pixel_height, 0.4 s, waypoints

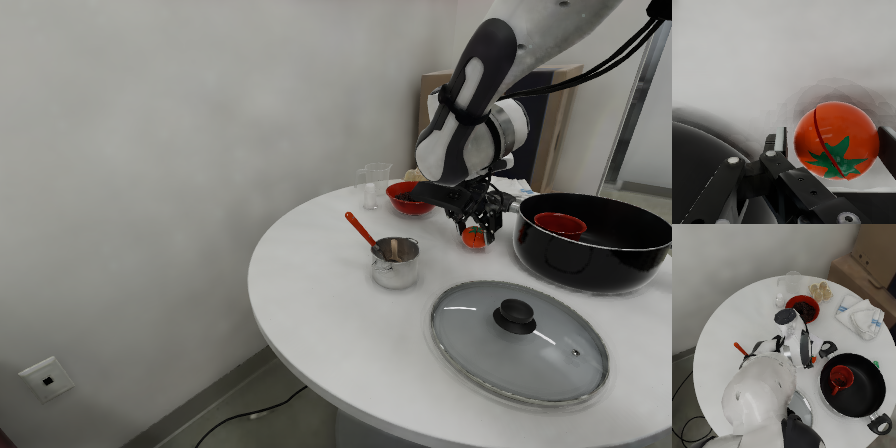R 296 384 642, 29 96 5, -51 11 85, 63. Camera 412, -3 46 89, 100 6 0

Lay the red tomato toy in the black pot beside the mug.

R474237024500499500451
